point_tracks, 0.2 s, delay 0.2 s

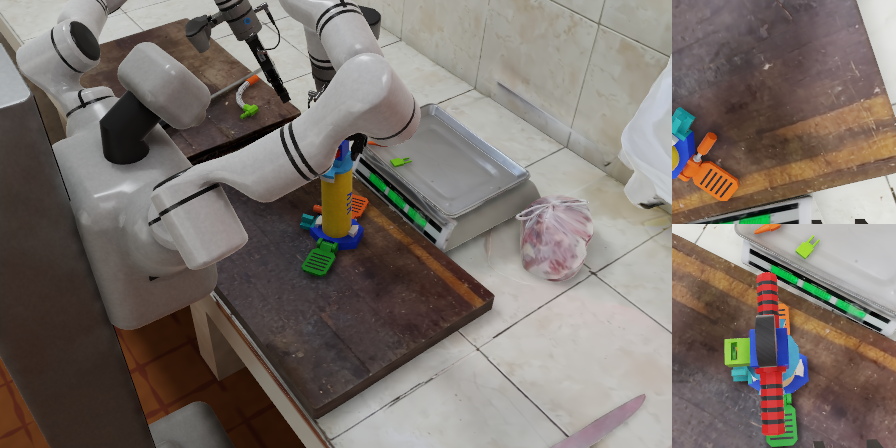R 14 -121 1132, 10 55 83, 91 29 -31, 31. L -108 -269 1443, 43 72 54, -19 -52 84, 26. Camera 1010, 0 -73 -68
0: (337.1, 97.3, 1.032)
1: (330.4, 145.1, 1.140)
2: (359.2, 153.3, 1.124)
10: (255.0, 43.8, 1.378)
11: (282.1, 90.0, 1.462)
12: (285.0, 98.0, 1.423)

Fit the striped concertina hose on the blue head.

0: (337.2, 97.4, 1.032)
1: (330.3, 145.2, 1.140)
2: (359.4, 153.5, 1.124)
10: (251.0, 45.3, 1.423)
11: (273.7, 90.2, 1.512)
12: (279.0, 97.6, 1.475)
